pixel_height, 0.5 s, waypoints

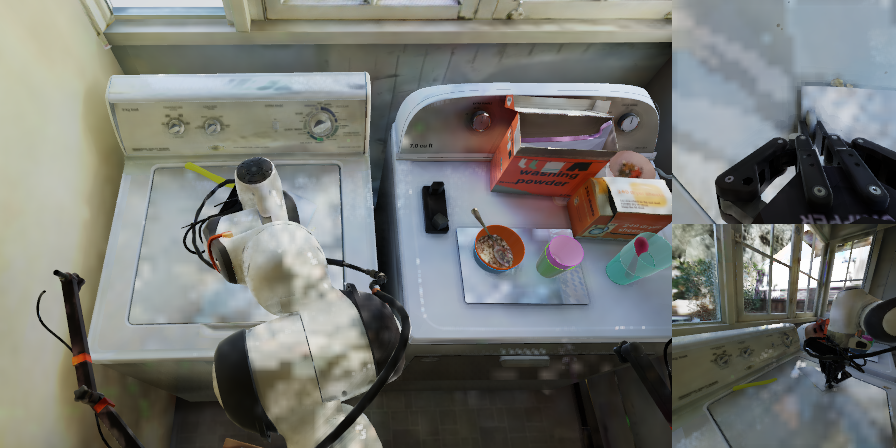R -142 1067 481, 0 100 1, 39 0 92, 9. Camera 1090, 1 89 45, 100 -1 0

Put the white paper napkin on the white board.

R315204188500484500491
